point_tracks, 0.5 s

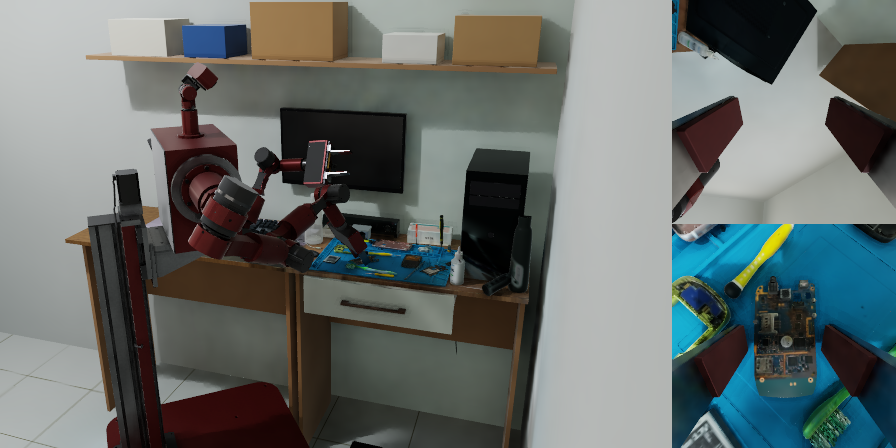R 87 115 2104, 46 72 52, 45 31 -84, 63. L 36 -210 2087, 90 0 -43, 11 -97 24, 68. Camera 848, 0 -94 -34
0: (345.4, 232.5, 2.042)
1: (355.4, 253.1, 2.139)
2: (367.0, 261.8, 2.070)
10: (315.2, 164.1, 2.139)
11: (347.8, 150.6, 2.097)
12: (345.0, 174.9, 2.077)

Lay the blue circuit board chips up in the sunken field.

0: (341.7, 217.0, 2.015)
1: (352.1, 238.7, 2.111)
2: (363.6, 246.9, 2.042)
10: (315.4, 164.5, 2.138)
11: (348.0, 151.3, 2.096)
12: (345.2, 175.5, 2.076)
